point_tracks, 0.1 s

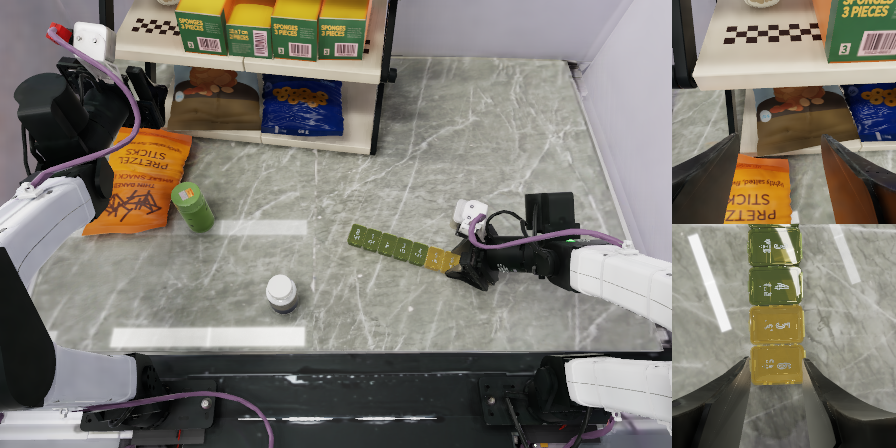R 210 67 776, -76 1 65, 34 -85 41, 41. L -313 -223 688, 15 -83 54, 99 15 -5, 66. Camera 755, 2 -45 -89
0: (521.4, 264.6, 0.698)
1: (448.4, 276.5, 0.764)
2: (456.0, 246.6, 0.789)
10: (107.0, 138.2, 0.623)
11: (166.1, 87.8, 0.685)
12: (114.3, 80.8, 0.690)

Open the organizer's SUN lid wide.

0: (525.1, 272.2, 0.695)
1: (451.3, 283.9, 0.758)
2: (457.3, 256.1, 0.782)
10: (115.7, 145.5, 0.618)
11: (186.0, 101.2, 0.675)
12: (136.7, 83.4, 0.682)
